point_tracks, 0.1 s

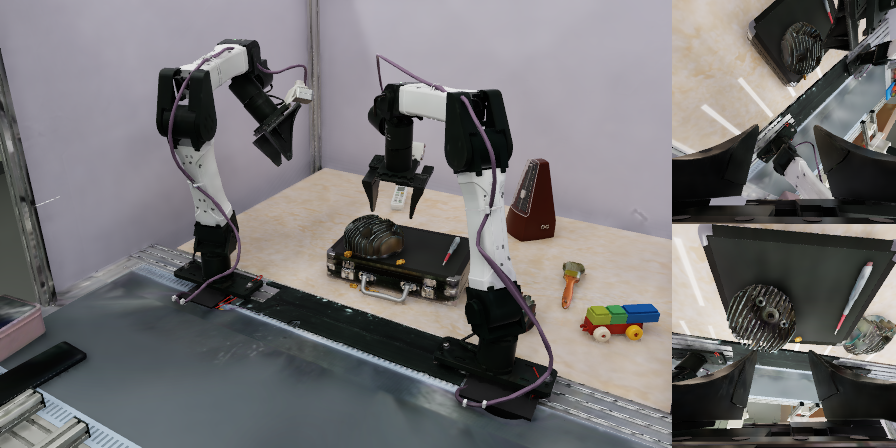R 124 -35 1260, 5 80 60, 93 18 -31, 83. L -116 -153 1304, 65 73 21, 36 -5 -93, 84. Camera 670, 0 -91 -42
0: (393.7, 160.0, 1.188)
1: (370.6, 203.9, 1.276)
2: (416.2, 212.0, 1.244)
10: (247.7, 114.8, 1.279)
11: (291.2, 151.8, 1.256)
12: (278.2, 159.4, 1.353)

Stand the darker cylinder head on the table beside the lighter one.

0: (384.8, 158.7, 1.196)
1: (362.2, 198.4, 1.293)
2: (407.0, 208.0, 1.262)
10: (247.7, 114.8, 1.279)
11: (291.2, 151.8, 1.256)
12: (278.3, 159.3, 1.353)
